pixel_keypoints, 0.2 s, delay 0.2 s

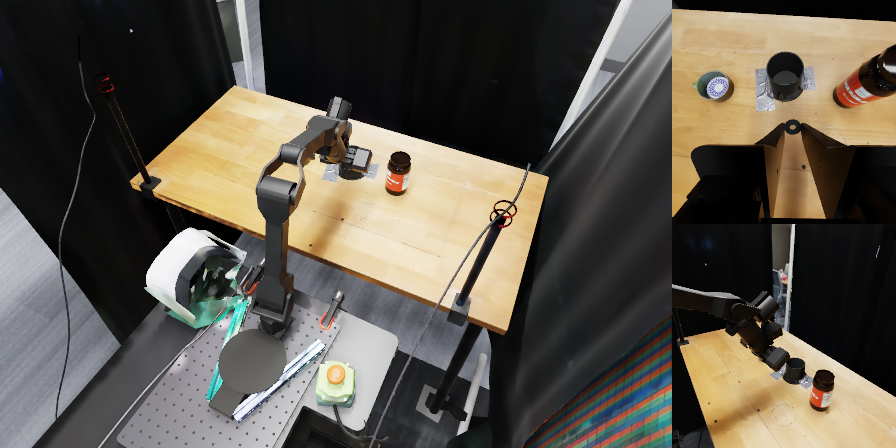R 14 -175 1300, 18 18 97, 94 27 -22, 17. Camera 1031, 0 -64 -77

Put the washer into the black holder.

R507363570509383564518386566
